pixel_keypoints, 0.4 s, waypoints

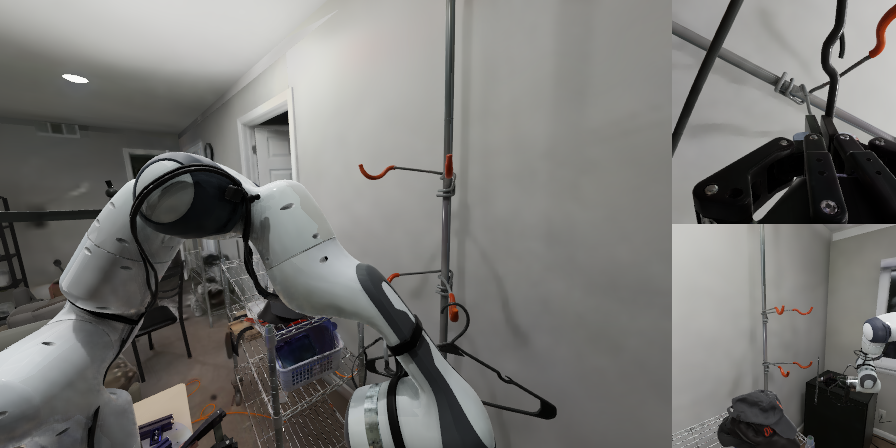R 209 311 566, 37 -15 91, -47 -88 4, 7. Camera 444, -4 -99 -15

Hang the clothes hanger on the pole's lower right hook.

R584760515590704510585692510
